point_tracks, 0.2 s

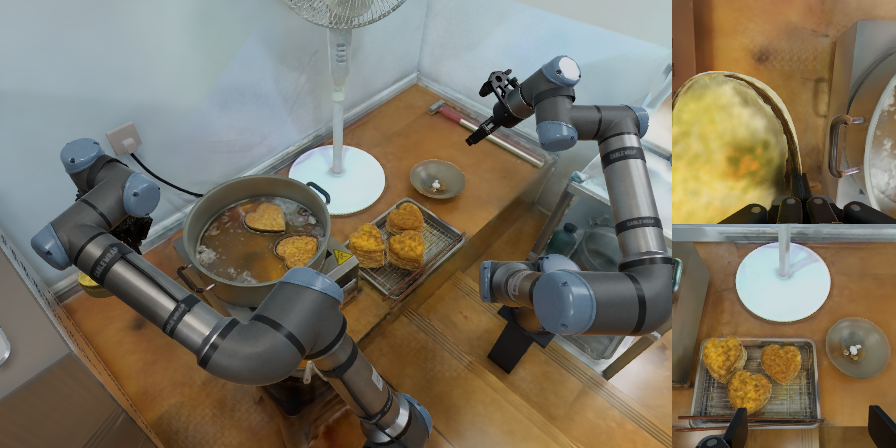R 386 -243 1282, -32 26 91, 72 -56 42, 87. L -476 64 1120, 1 63 78, 69 -56 45, 2. Camera 1390, 0 -63 -78
0: (505.9, 113.9, 1.173)
1: (465.5, 144.5, 1.260)
2: (488.8, 125.7, 1.305)
10: (118.1, 218.8, 1.027)
11: (140.6, 248.3, 1.125)
12: (132.3, 253.7, 1.115)

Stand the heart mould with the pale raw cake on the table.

10: (123.4, 246.5, 1.125)
11: (143.3, 271.7, 1.223)
12: (136.5, 276.4, 1.213)
